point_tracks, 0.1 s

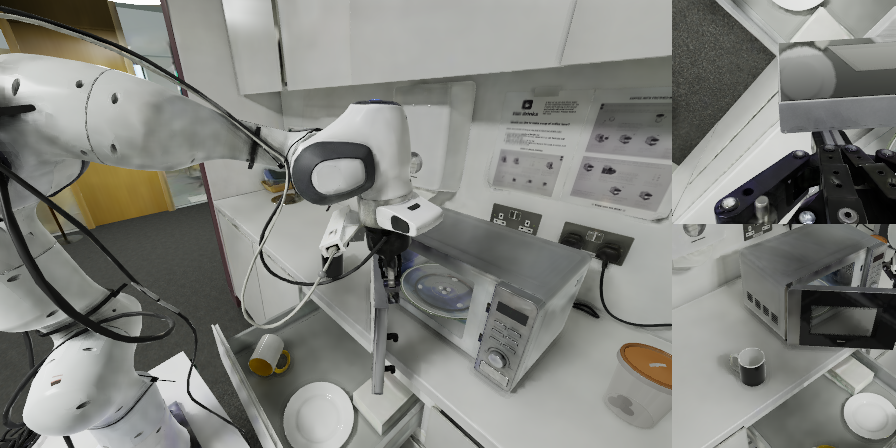R 109 138 518, 16 90 41, 15 -43 89, 0. Camera 593, -3 -91 -42
0: (388.2, 241.9, 0.468)
1: (393.8, 300.6, 0.509)
2: (393.4, 293.4, 0.527)

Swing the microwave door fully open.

0: (356.1, 243.0, 0.476)
1: (363.4, 302.2, 0.513)
2: (365.7, 295.5, 0.530)
